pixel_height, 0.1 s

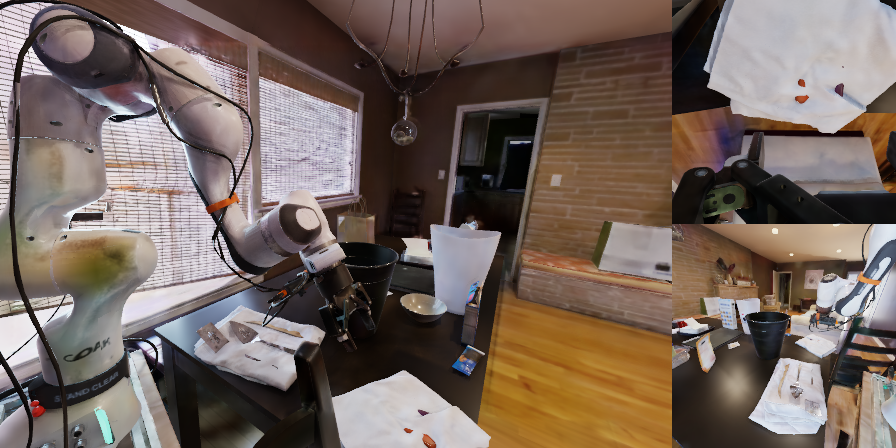R 68 355 517, 47 84 -29, 53 0 85, 88. Camera 549, 1 20 98, 100 -3 0

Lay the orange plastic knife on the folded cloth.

done
